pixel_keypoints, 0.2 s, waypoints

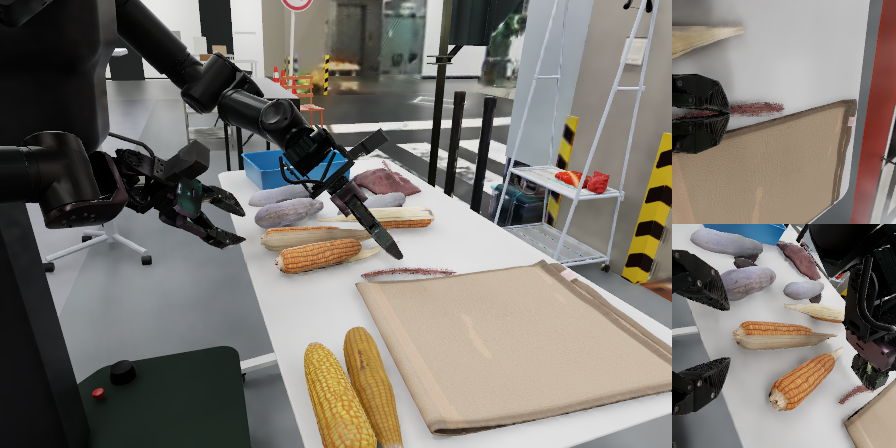R -184 7 890, 64 34 69, 12 84 -53, 56. L 114 57 849, 65 75 8, 1 10 -100, 0. Camera 426, 0 -92 -40

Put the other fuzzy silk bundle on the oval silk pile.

R356472500407484498408528501 L515481497557558474554550512
